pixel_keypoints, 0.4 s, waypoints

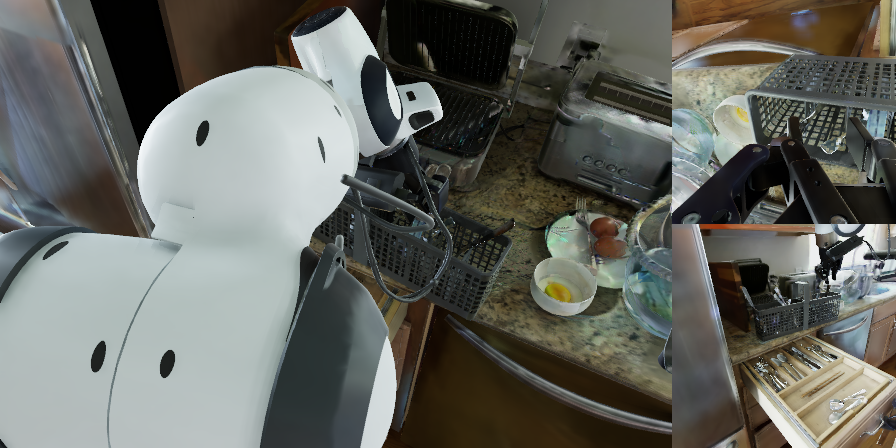R 129 -11 852, 43 64 64, -70 -21 68, 38. Camera 866, 0 -66 -75

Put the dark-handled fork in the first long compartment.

R608403490639492508618463503
